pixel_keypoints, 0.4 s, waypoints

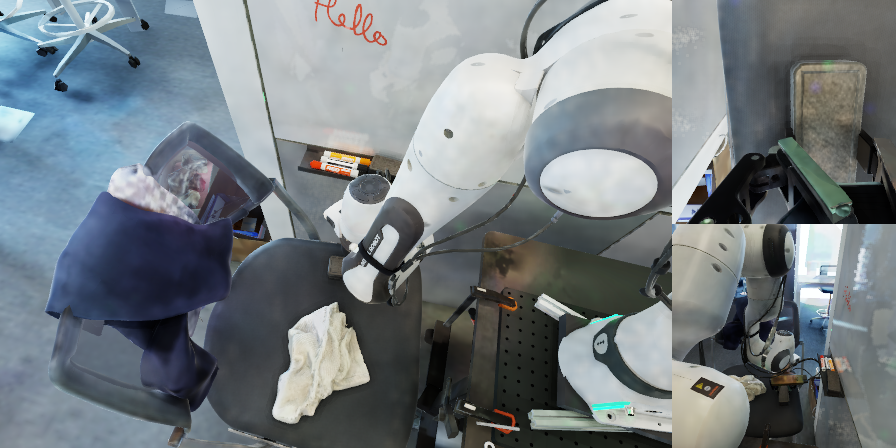R 45 112 913, -4 50 87, -11 86 -50, 51. Camera 843, 0 -51 -86

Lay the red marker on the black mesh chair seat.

R525537503522545507519593497
